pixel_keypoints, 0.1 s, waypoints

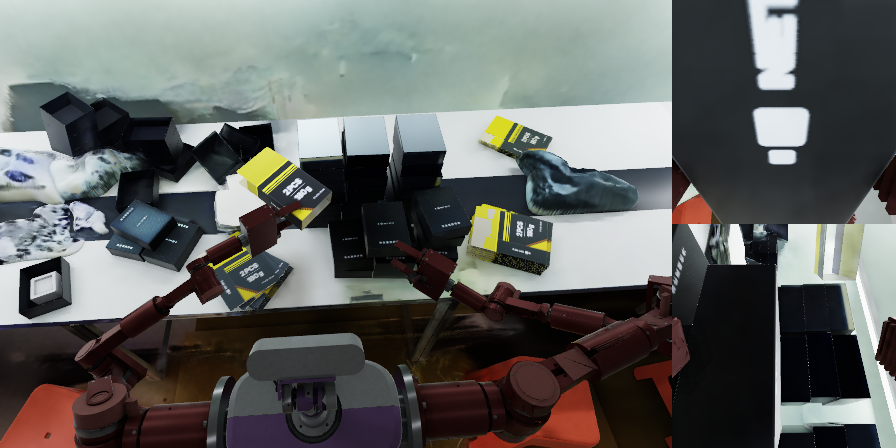R 179 88 1137, -80 -49 34, 0 -58 -82, 91. L -112 -33 1101, 81 -46 37, 11 -50 -86, 58. Camera 1202, 0 -57 -82

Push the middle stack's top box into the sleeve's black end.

R593583515555565517560534512 L422511498460472501459491495
